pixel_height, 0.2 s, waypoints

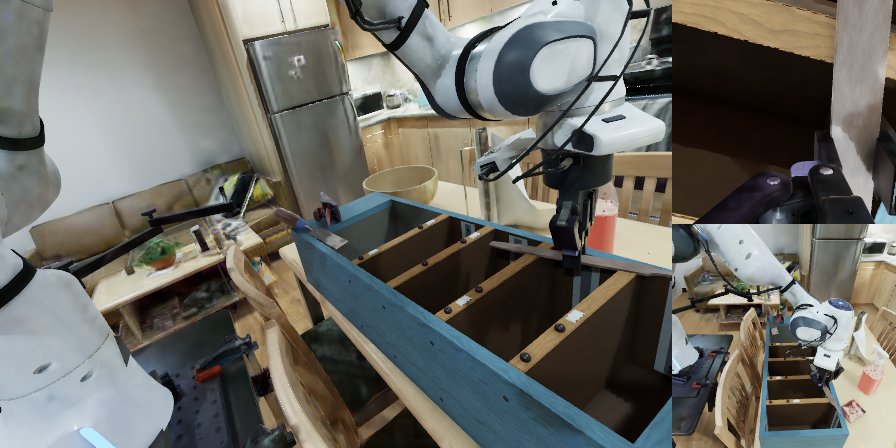R 281 306 417, 2 100 0, 72 -1 70, 22. Camera 483, -9 39 92, 97 24 0

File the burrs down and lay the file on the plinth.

R567262171500503502478
